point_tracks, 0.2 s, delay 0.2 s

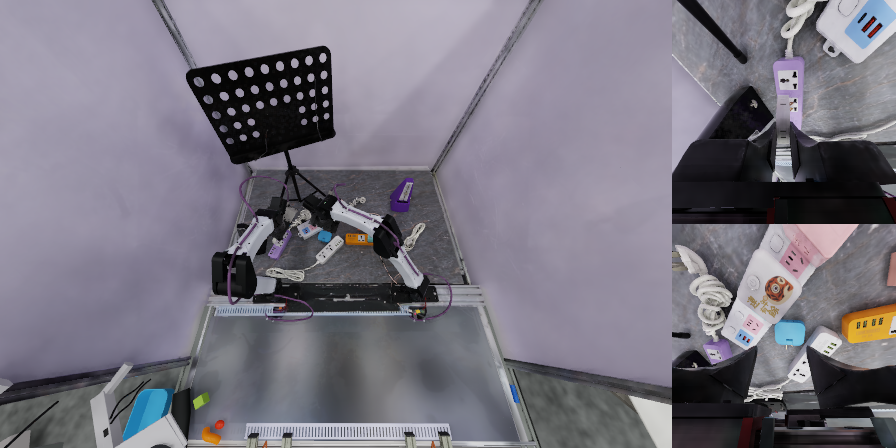R -60 14 965, -1 13 99, 94 35 -4, 80. L -274 59 930, -12 22 97, 88 48 0, 16. Camera 941, -1 -48 -88
0: (322.2, 223.7, 0.846)
1: (314.2, 223.4, 0.967)
2: (333.3, 230.6, 0.964)
10: (272.9, 231.9, 0.814)
11: (281.0, 238.3, 0.930)
12: (274.3, 234.6, 0.930)

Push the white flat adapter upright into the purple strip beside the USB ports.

0: (322.3, 223.8, 0.846)
1: (314.3, 223.4, 0.967)
2: (333.2, 230.5, 0.964)
10: (274.0, 233.9, 0.811)
11: (280.2, 239.6, 0.927)
12: (276.1, 237.7, 0.926)
